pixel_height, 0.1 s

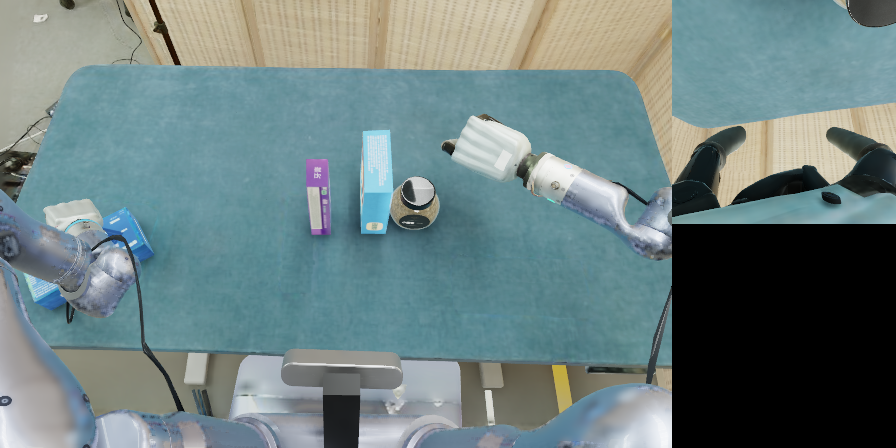R 241 656 482, 22 77 60, -94 0 35, 66, tips 3 90 122, -9 145 136, -17 81 89, -32 82 77, -48 76 69. L -472 793 366, 3 100 -4, -54 5 84, 97, tips 15 70 136, 26 158 140, 39 79 103, 47 79 80, 66 76 77. Camera 849, -1 89 46, 100 1 0

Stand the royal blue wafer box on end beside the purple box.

R480150193500500500508i500499500 L095249049504500503502t500500500i500500500
